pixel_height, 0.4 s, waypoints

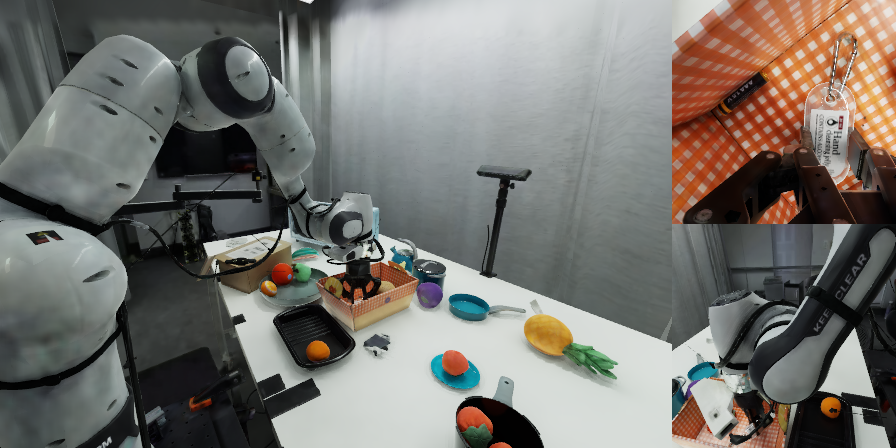R 56 456 734, 1 100 -1, 100 -1 -6, 30. Camera 486, -1 26 97, 100 3 0

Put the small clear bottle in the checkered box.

R359306026500498500516
